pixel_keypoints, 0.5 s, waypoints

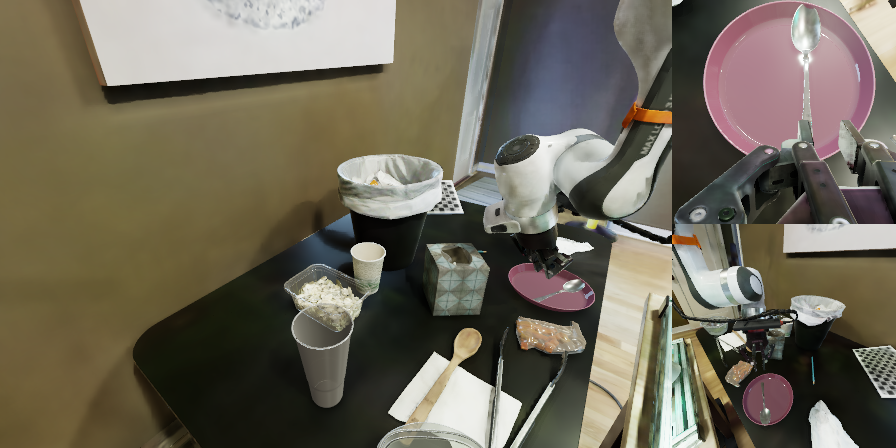R 479 104 746, 49 67 55, 34 43 -84, 26. Camera 553, -3 -89 -46

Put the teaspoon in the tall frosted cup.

R700550549700589540715603550
